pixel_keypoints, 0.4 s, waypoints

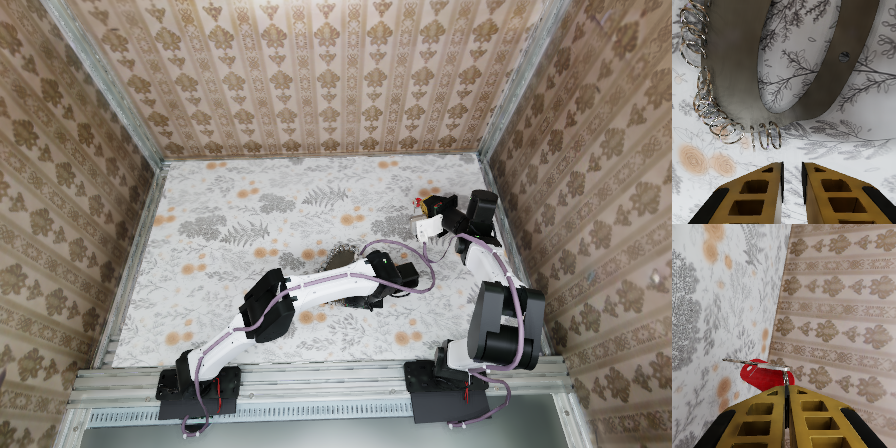R 236 -55 964, -51 -45 73, -20 -77 -61, 2. L 47 200 963, -24 33 91, 97 13 21, 12. Camera 973, -1 -53 -85

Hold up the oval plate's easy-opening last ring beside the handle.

R626504484595468477594463480 L530601501518612499510611499
